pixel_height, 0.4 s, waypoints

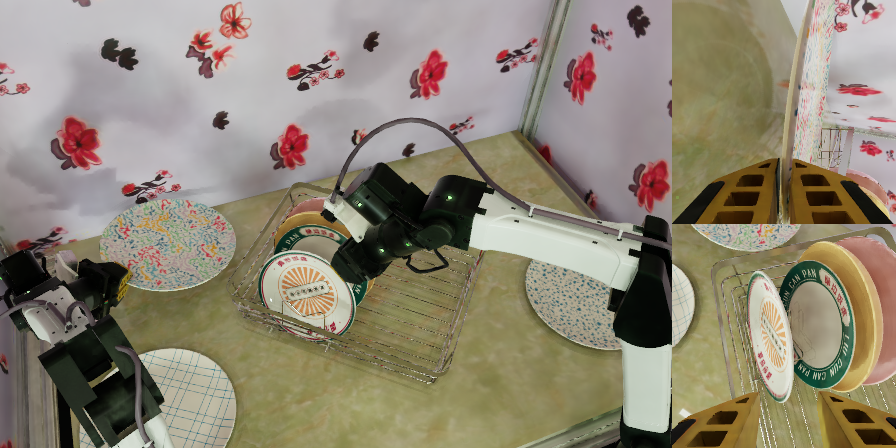R 21 735 610, -47 79 39, 60 -4 80, 33. L -374 874 682, 44 46 78, 28 -89 37, 4. Camera 964, 0 73 68, 100 0 0

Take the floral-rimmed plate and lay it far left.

R350267202501502492499 L132282080500503490496
